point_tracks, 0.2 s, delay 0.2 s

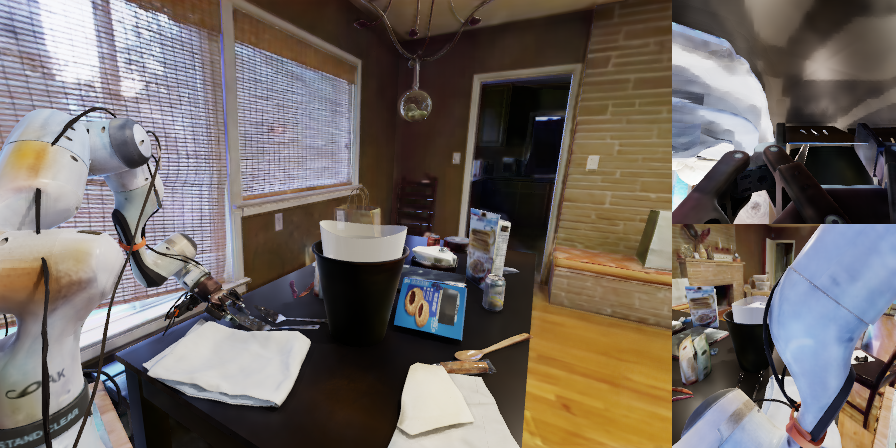R -299 295 1031, 77 63 -10, 28 -19 94, 54. Camera 538, 1 -98 -21
0: (212.9, 292.9, 1.043)
1: (234.3, 323.3, 0.997)
2: (247.2, 312.3, 1.066)

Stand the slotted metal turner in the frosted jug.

0: (212.5, 292.1, 1.041)
1: (237.5, 319.5, 1.014)
2: (243.4, 314.5, 1.046)
